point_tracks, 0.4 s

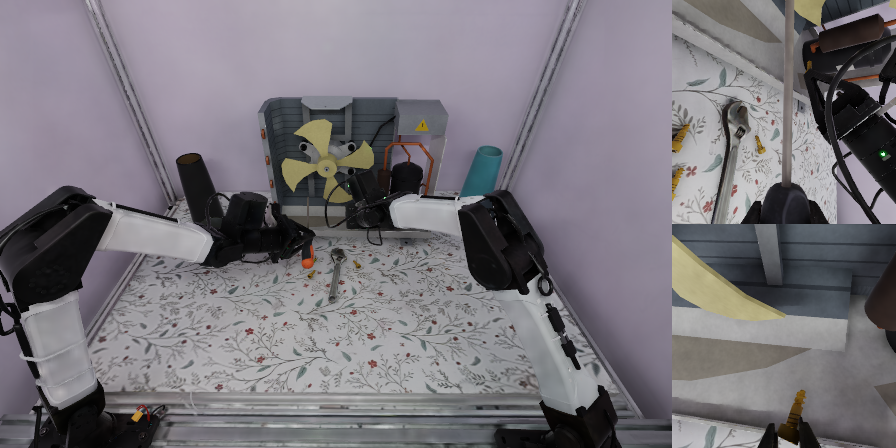R 68 -22 908, -11 0 99, 99 -4 11, 13. L -69 34 782, 72 0 70, 51 -68 -53, 26. Camera 661, -1 -77 -64
0: (368.7, 215.4, 0.789)
1: (354.1, 216.6, 0.907)
2: (365.7, 216.1, 0.910)
10: (264.6, 239.9, 0.698)
11: (312.1, 231.9, 0.770)
12: (303.3, 244.1, 0.794)

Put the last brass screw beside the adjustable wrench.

0: (373.4, 240.1, 0.746)
1: (355.9, 237.9, 0.862)
2: (365.6, 236.6, 0.867)
10: (264.6, 239.9, 0.699)
11: (309.5, 235.4, 0.777)
12: (305.7, 240.7, 0.787)
